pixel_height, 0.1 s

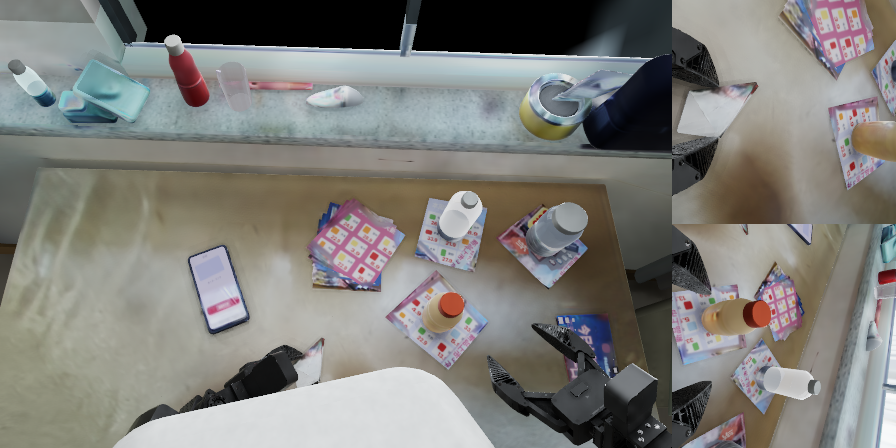R 266 740 96, -43 58 69, 85 1 53, 84. L -53 886 62, 54 78 32, 51 1 -86, 50. Camera 895, 0 93 36, 100 0 0

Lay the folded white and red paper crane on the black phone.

R509340155500500500501 L305369016500500500494
